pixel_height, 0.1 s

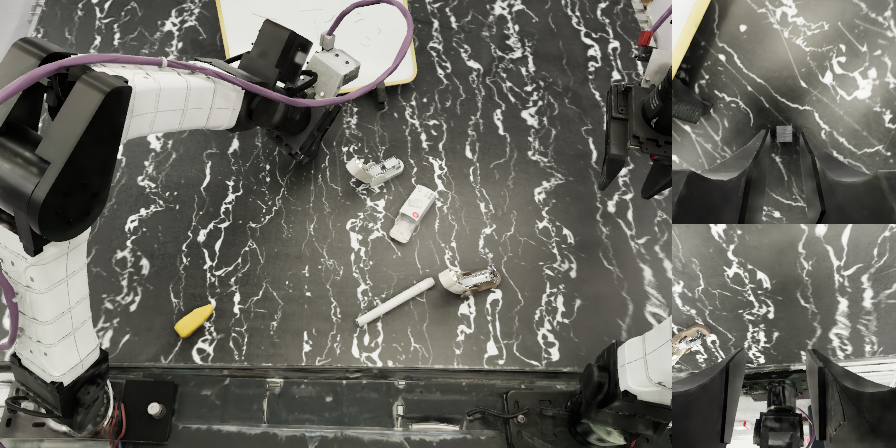R 370 576 372, 0 100 7, 98 1 -20, 49. L -37 686 506, 43 79 43, 70 0 -71, 23. Camera 707, 1 88 47, 100 -1 0

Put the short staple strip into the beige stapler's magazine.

R627180132500500500501 L310144022500500499501
